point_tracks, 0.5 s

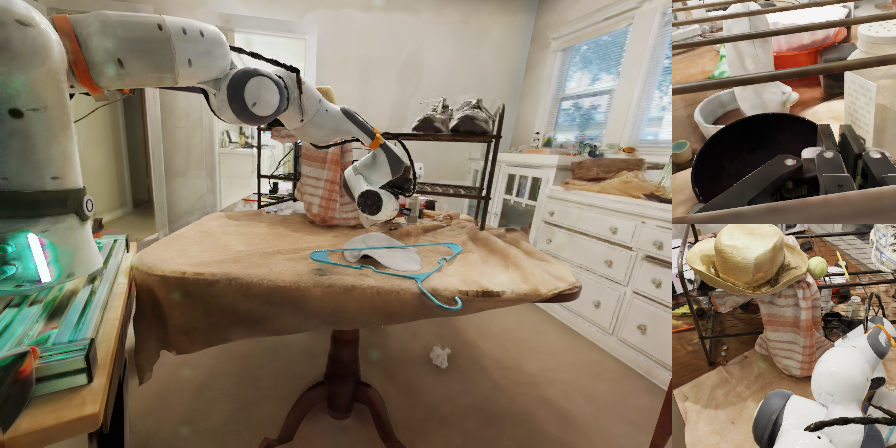R 222 -55 1120, 39 0 92, 89 27 -37, 6. Camera 256, 6 -97 -24
0: (389.2, 207.5, 1.009)
1: (393.4, 208.1, 1.125)
2: (400.2, 209.9, 1.115)

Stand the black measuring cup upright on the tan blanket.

0: (404.0, 206.1, 0.955)
1: (405.5, 203.1, 1.070)
2: (411.2, 204.2, 1.064)
